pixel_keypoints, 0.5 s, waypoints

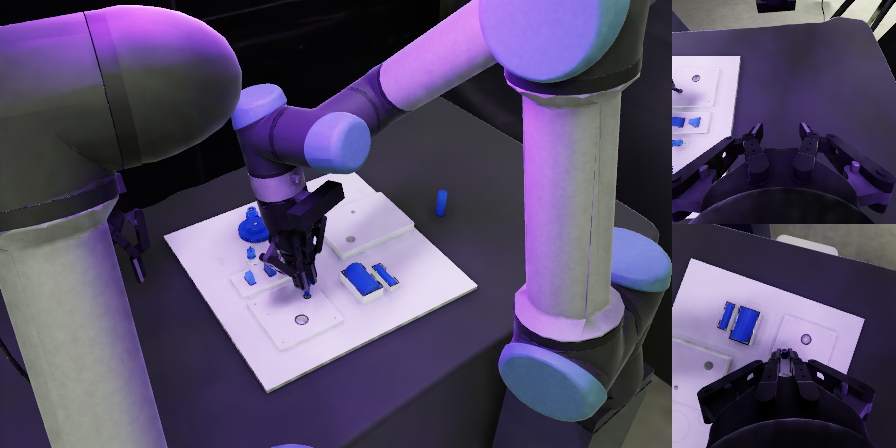R -48 79 1099, 20 83 52, -62 52 -59, 11. L -320 84 1042, 26 93 27, -85 35 -40, 57. Camera 835, 0 -76 -65

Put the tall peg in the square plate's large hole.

R451483503473575499465587505 L253471500255602499308570501
